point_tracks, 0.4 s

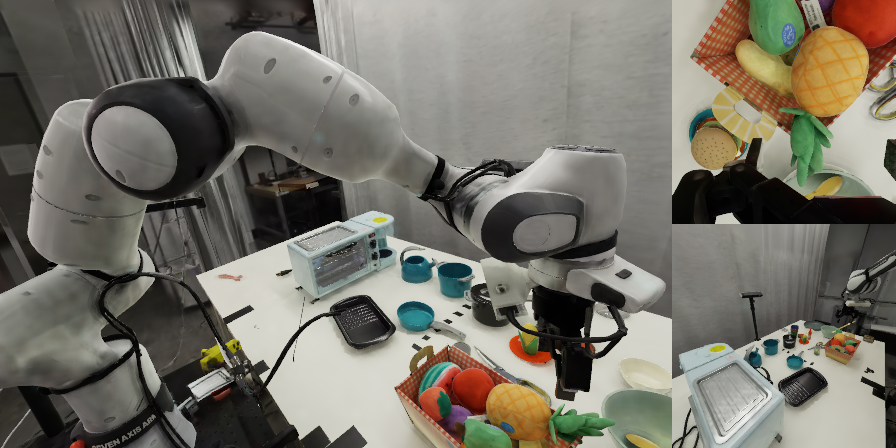R 339 232 465, 14 93 33, 31 -36 88, 88. Camera 636, -16 -93 -33
0: (562.2, 308.5, 0.425)
1: (566.6, 403.9, 0.418)
2: (543.2, 347.9, 0.513)

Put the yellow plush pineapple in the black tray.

0: (574.2, 309.9, 0.423)
1: (578.8, 405.7, 0.416)
2: (555.8, 349.1, 0.509)
